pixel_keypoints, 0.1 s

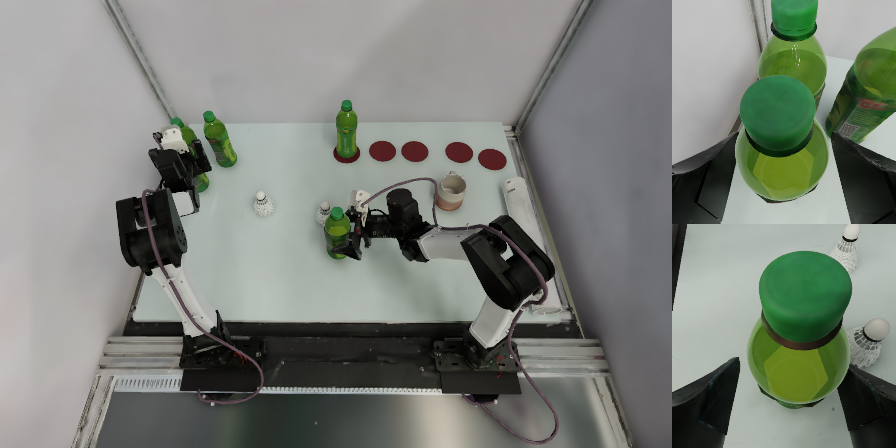R 5 26 948, -95 1 30, 16 -84 52, 86. L -439 -195 1077, -28 -70 66, 96 -26 13, 85. Camera 939, -2 -51 -86

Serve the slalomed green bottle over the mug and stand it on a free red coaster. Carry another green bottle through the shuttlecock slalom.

R545508497496533497502481495 L351440501370395501334408501
